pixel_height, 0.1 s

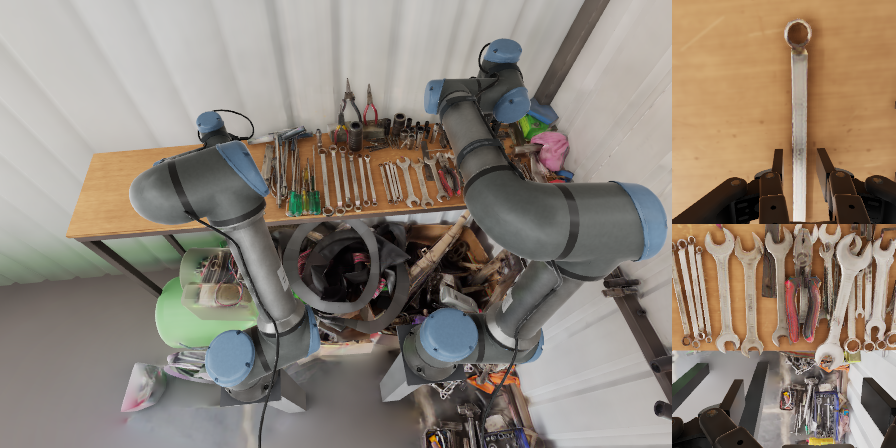R 372 808 754, 0 100 0, 100 0 10, 88. L -386 1029 783, 0 100 0, 100 0 4, 28. Camera 1050, -2 86 51, 100 2 0

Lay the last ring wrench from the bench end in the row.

R465146242500500500500 L238187017500500500499
